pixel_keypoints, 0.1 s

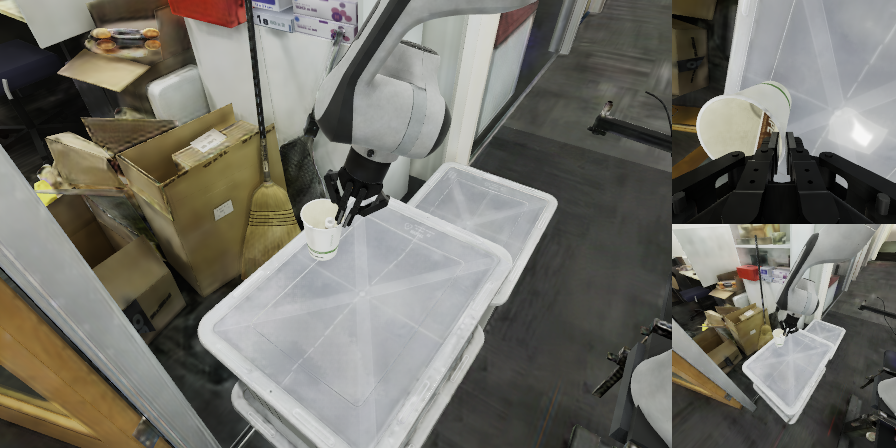R 17 -14 793, -30 73 61, 91 41 -5, 7. Camera 727, -5 -71 -70

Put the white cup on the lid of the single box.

R529412497503485497513491498
